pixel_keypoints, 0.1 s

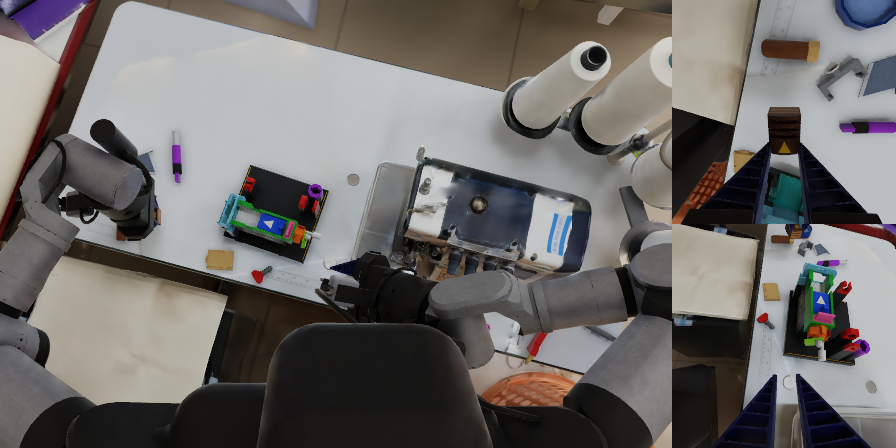R -5 90 1019, -69 -16 71, 20 -98 -2, 21. L -341 -17 1085, -4 21 98, -5 -98 20, 29. Camera 1159, 0 -18 -98

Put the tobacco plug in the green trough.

R548601500495595500499557500 L306461493326475491325492497
